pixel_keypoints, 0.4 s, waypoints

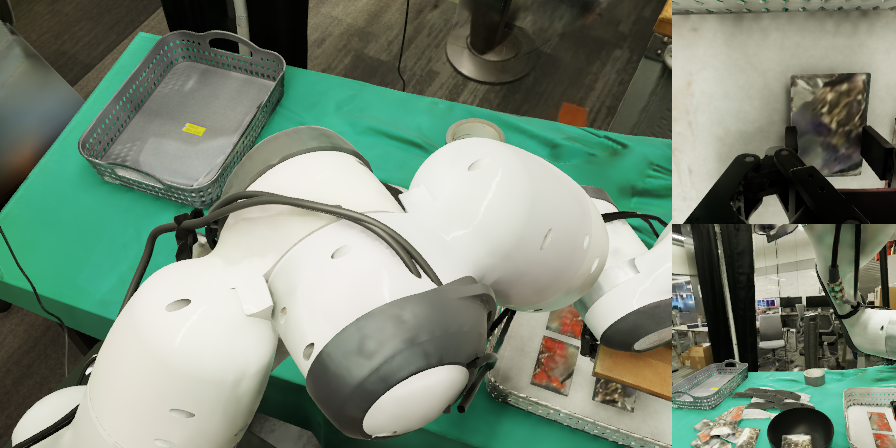R 383 201 962, 4 59 80, -92 -28 25, 46. Camera 961, 0 -56 -83

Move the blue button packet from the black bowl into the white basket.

R808655507813730505750700510
